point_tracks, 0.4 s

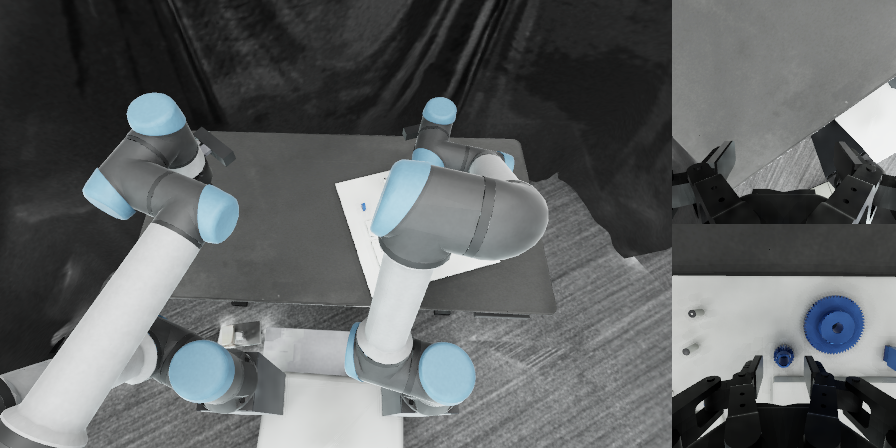R 252 -139 1178, 1 45 89, 96 -24 11, 37. L -276 -41 855, 1 45 89, 75 58 -30, 85. Camera 1046, -2 -46 -89
0: (426.7, 154.0, 1.071)
1: (410.1, 180.3, 1.175)
2: (427.8, 176.0, 1.181)
10: (192.0, 174.7, 0.747)
11: (226.7, 219.0, 0.839)
12: (195.5, 191.9, 0.870)

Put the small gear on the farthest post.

0: (426.4, 155.5, 1.075)
1: (410.0, 181.6, 1.179)
2: (427.6, 177.3, 1.185)
10: (192.0, 174.7, 0.747)
11: (226.7, 219.0, 0.839)
12: (195.5, 191.9, 0.871)
